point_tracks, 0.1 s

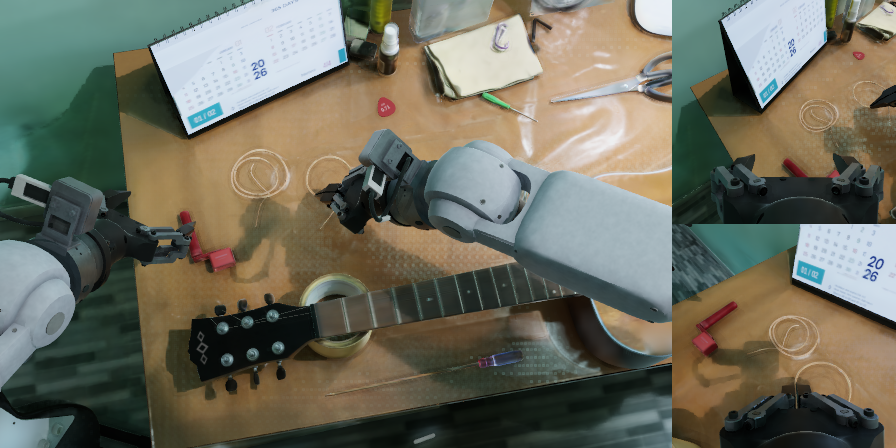R -21 -36 1119, -55 -3 84, 47 -84 28, 3. L -210 -17 1025, 26 -27 92, 90 41 -14, 89. Camera 1092, 0 -32 -95
0: (373.5, 196.2, 1.019)
1: (315.9, 203.6, 1.116)
2: (324.0, 189.3, 1.122)
10: (110.0, 238.6, 0.914)
11: (200.9, 228.1, 1.017)
12: (121.5, 191.3, 1.032)

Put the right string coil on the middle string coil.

0: (333.5, 176.7, 1.029)
1: (277.6, 197.5, 1.121)
2: (281.5, 183.7, 1.128)
10: (110.0, 238.6, 0.914)
11: (201.2, 228.3, 1.017)
12: (121.2, 191.3, 1.032)
